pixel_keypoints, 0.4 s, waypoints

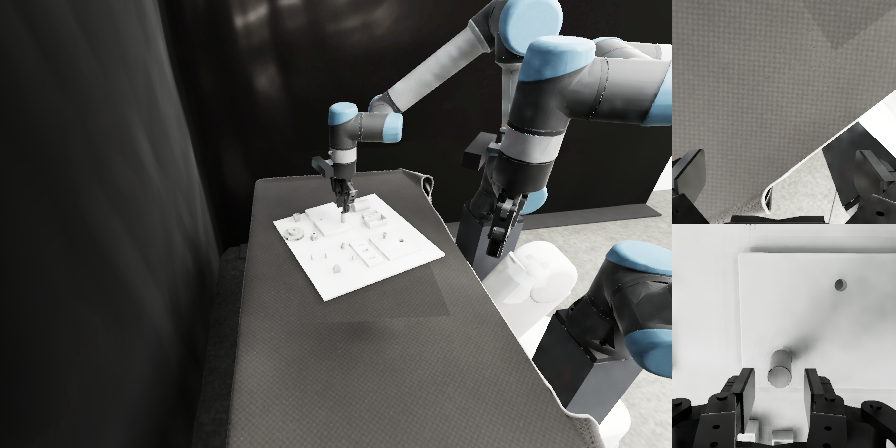R 22 -59 1150, 1 82 57, -45 -51 73, 30. L 277 24 632, 1 82 57, 54 -49 69, 85. Camera 696, -1 -82 -57

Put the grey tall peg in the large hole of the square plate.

R507438521512495518503481523
